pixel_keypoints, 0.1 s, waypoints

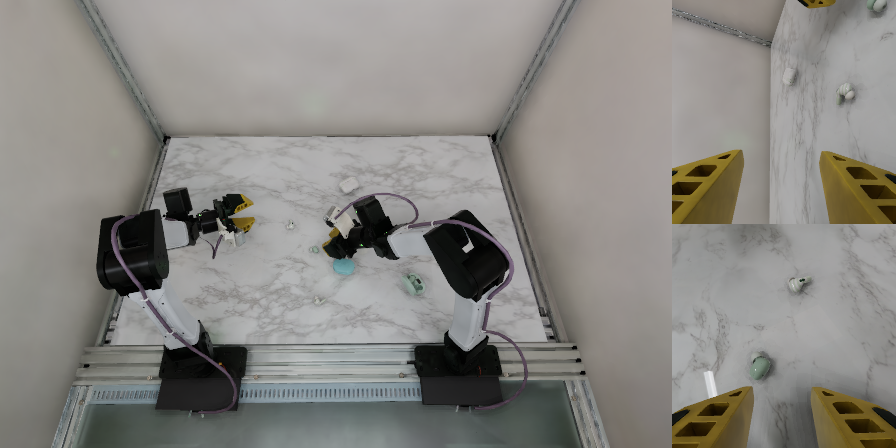R -20 47 1029, -74 10 67, 42 -70 57, 40. L -232 -34 1003, 88 -25 41, -6 78 62, 52. Camera 951, 1 -51 -86

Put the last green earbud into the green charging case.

R527509498487535480492504484 L371498501417495499415467503
